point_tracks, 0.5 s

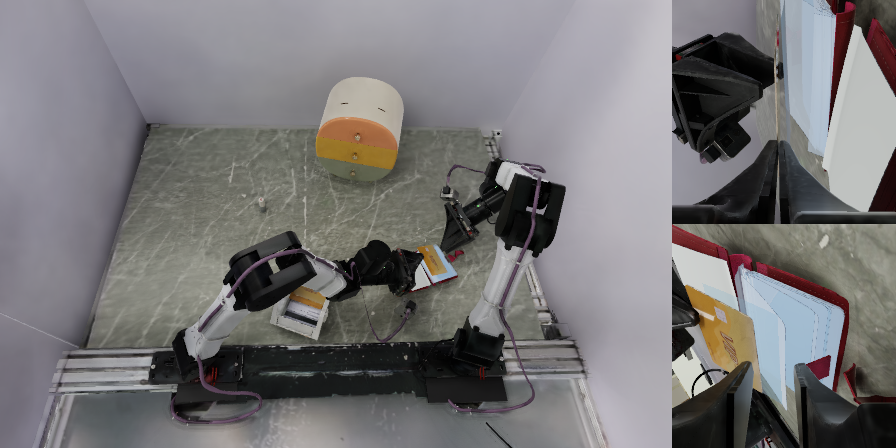R 289 59 1017, -77 53 36, 54 23 81, 27. L 213 90 980, 92 2 38, -32 58 75, 0. Camera 938, 4 -51 -86
0: (486.0, 221.8, 0.974)
1: (442.3, 244.5, 0.998)
2: (447.8, 247.7, 1.036)
10: (378.0, 260.1, 0.935)
11: (417.5, 261.3, 0.988)
12: (421.4, 257.2, 0.973)

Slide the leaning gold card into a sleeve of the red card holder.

0: (483.9, 227.6, 0.959)
1: (439.4, 250.2, 0.983)
2: (445.2, 253.4, 1.021)
10: (378.0, 260.1, 0.935)
11: (417.6, 261.2, 0.988)
12: (421.4, 257.3, 0.973)
